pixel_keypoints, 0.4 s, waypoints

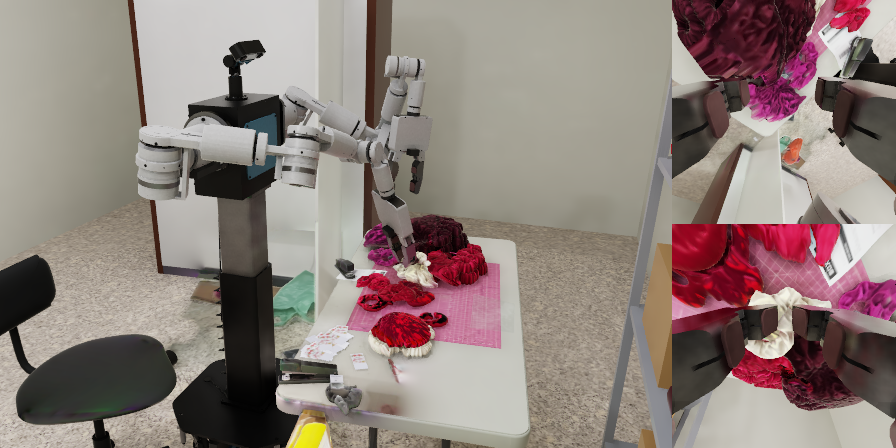R 239 131 2066, 26 78 57, -43 -43 79, 21. L 245 -122 2237, -10 94 32, -88 7 -47, 102. Camera 900, 0 -94 -34

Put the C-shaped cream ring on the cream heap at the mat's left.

R562524502572566504567559500 L570404500552452500579450500
